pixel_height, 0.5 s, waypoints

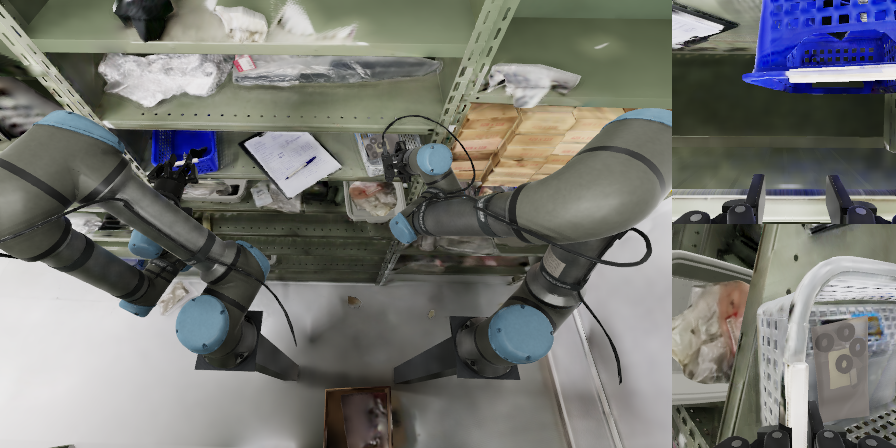R 193 852 692, -16 78 61, -20 -63 75, 12. L -468 757 635, 1 12 99, -100 0 1, 44. Camera 1442, 0 88 48, 100 1 0

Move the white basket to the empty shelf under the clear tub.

R393163600500500500488 L182158685500500500501
